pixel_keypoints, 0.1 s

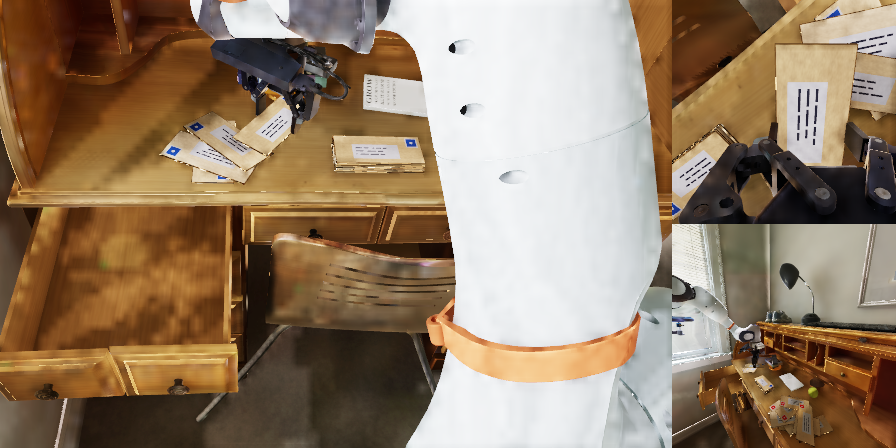R -99 -178 978, -12 64 75, -85 -46 26, 69. Camera 713, 11 -64 -76

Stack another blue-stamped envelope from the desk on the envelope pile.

R466259504474361505449335503
